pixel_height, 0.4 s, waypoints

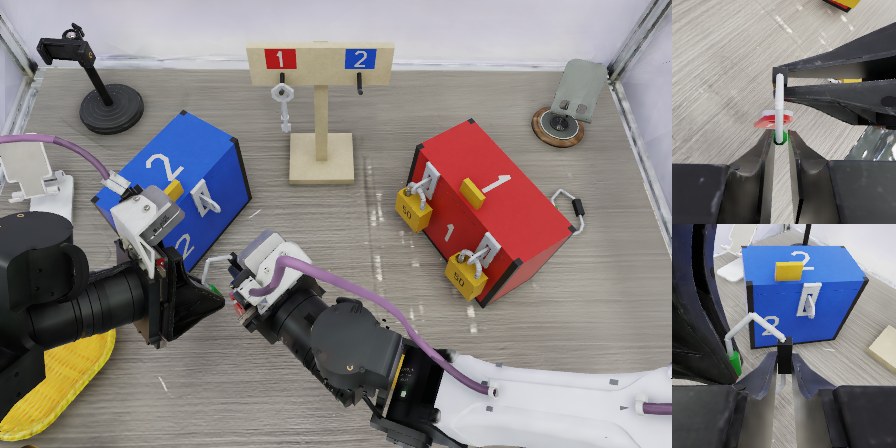R -95 521 228, -71 6 70, 69 -11 71, 10. L -132 536 203, 73 48 49, 67 -31 -68, 10. Camera 720, 2 88 48, 100 -2 0

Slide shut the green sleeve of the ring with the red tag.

R241267202500500502490 L210295183500500500534
